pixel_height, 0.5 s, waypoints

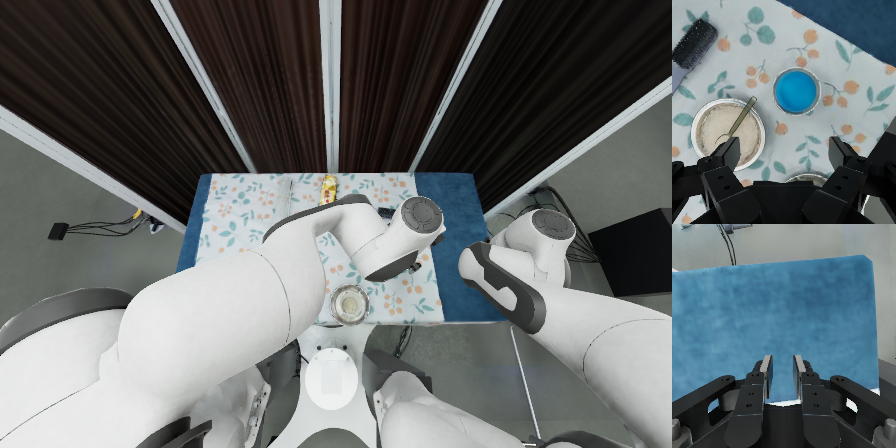R 456 739 171, 16 99 -1, -10 0 -100, 19. L 181 688 194, 11 99 8, 51 1 -86, 78. Camera 881, 0 92 38, 100 0 0

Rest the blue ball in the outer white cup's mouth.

R483265142500500500499 L393255204499500500501
